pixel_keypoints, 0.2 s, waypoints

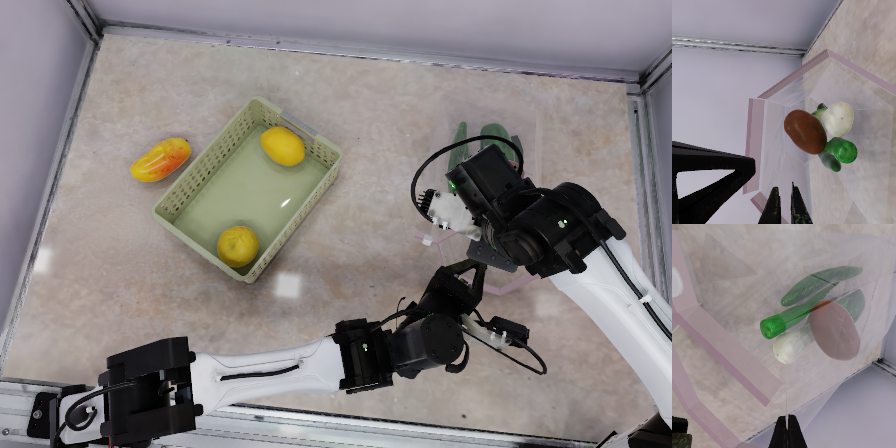R 225 -2 737, 15 -8 99, 30 -94 -12, 1. L 203 59 745, 65 -62 44, -7 52 85, 7. Camera 920, 1 -32 -95

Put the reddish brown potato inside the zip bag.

R671509500655506500658489500 L573681482619595487624580482
